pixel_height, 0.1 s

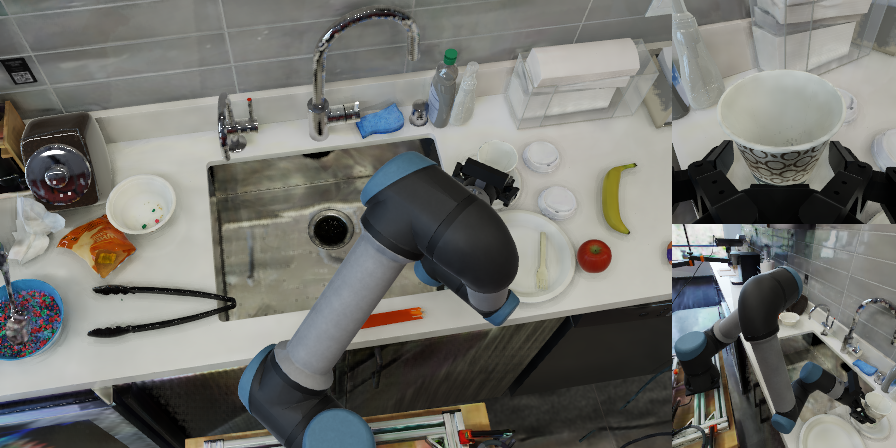R 350 1294 842, 42 47 77, 88 0 -48, 85. Camera 1531, 0 88 48, 100 0 0

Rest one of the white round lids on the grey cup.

R485182247500500500501
